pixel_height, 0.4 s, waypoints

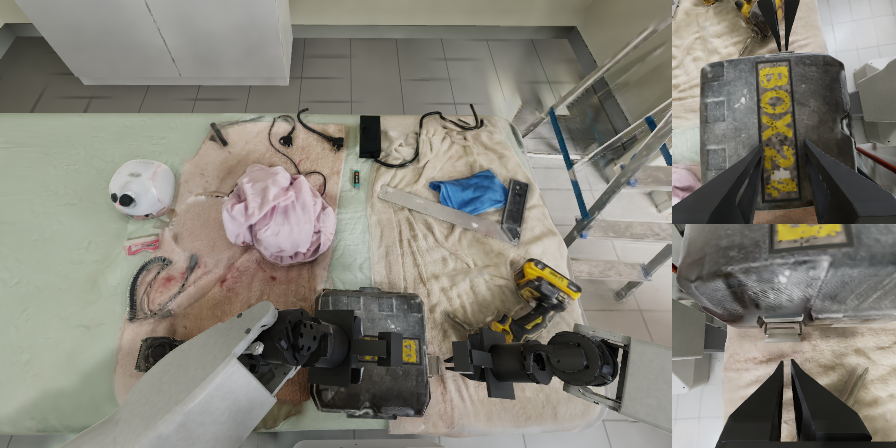R 216 647 46, -57 82 3, 6 1 100, 9. L 39 579 61, 48 88 1, -8 6 -99, 46. Camera 678, 1 89 46, 100 -1 0

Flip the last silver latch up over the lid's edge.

R446364045499499501501 L347355074498497506501
